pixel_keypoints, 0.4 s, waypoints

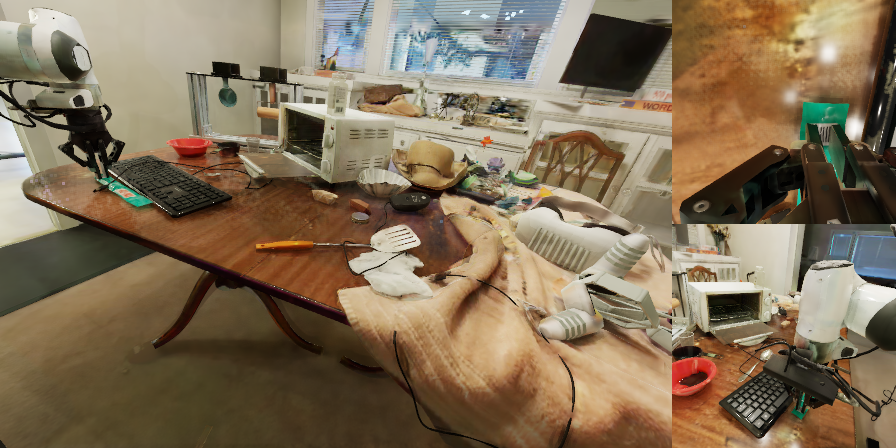R -612 -128 741, -9 88 46, 59 -32 74, 13. Camera 294, 9 -89 -45

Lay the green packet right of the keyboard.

R255355495265427502273426490
